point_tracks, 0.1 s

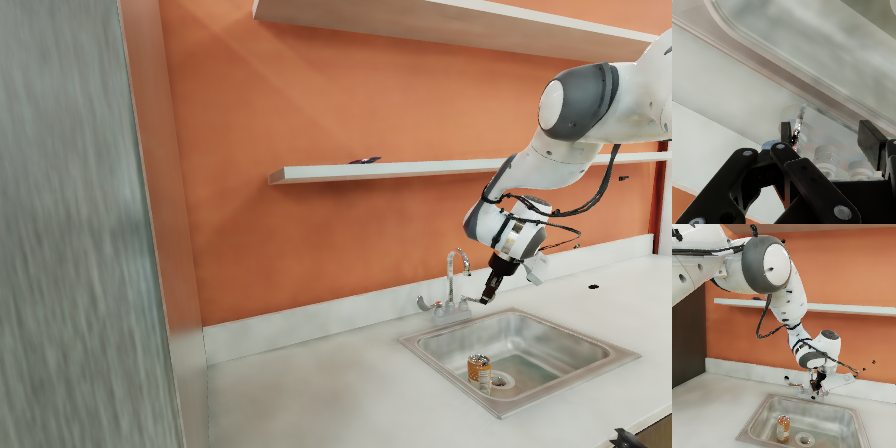R 467 224 1010, -13 83 54, -58 38 -72, 55. Camera 591, -6 -99 -13
0: (501.7, 266.8, 0.945)
1: (489.1, 289.7, 1.037)
2: (483.0, 302.8, 0.983)

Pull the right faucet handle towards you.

0: (501.2, 268.6, 0.941)
1: (488.8, 292.0, 1.032)
2: (481.9, 304.6, 0.978)
